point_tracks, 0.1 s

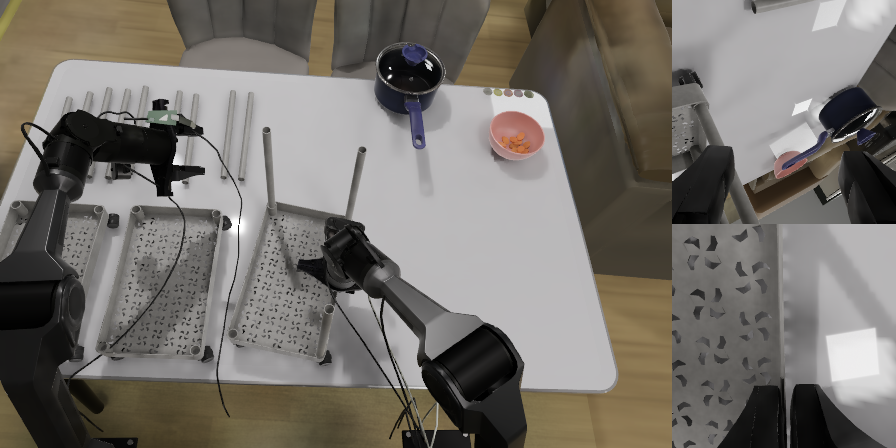R 6 112 923, -5 37 93, 98 21 -3, 2. L -247 -128 862, 53 -4 85, -3 -100 -3, 50. Camera 919, 8 -48 -88
0: (343.8, 265.0, 0.811)
1: (333.6, 282.6, 0.923)
2: (345.3, 285.1, 0.922)
10: (135.3, 144.9, 0.760)
11: (194.5, 131.2, 0.861)
12: (195.9, 171.3, 0.863)

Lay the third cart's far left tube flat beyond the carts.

0: (344.6, 265.8, 0.814)
1: (335.5, 284.7, 0.924)
2: (345.9, 286.8, 0.924)
10: (151.9, 147.5, 0.751)
11: (213.8, 135.3, 0.848)
12: (220.3, 174.5, 0.838)
